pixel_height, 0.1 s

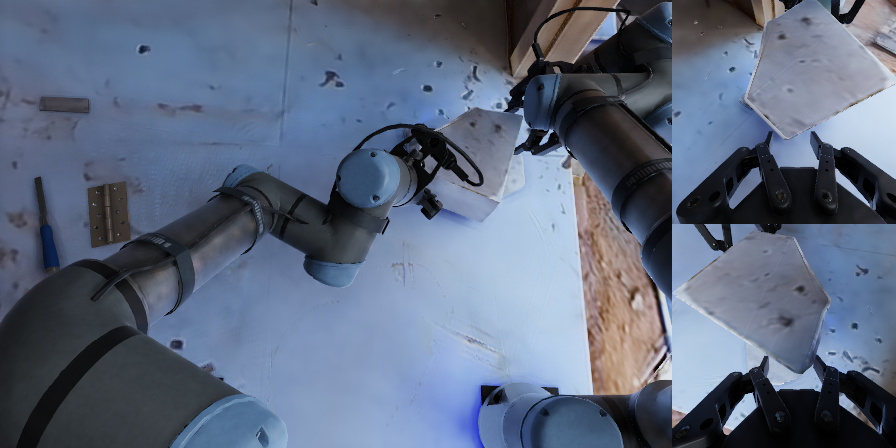R 315 885 440, -49 87 -11, -22 0 98, 70. L 140 879 334, 36 88 30, 64 0 -77, 60. Camera 973, -1 96 29, 100 1 0

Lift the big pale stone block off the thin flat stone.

R508135088500500500501 L420186093500500500501
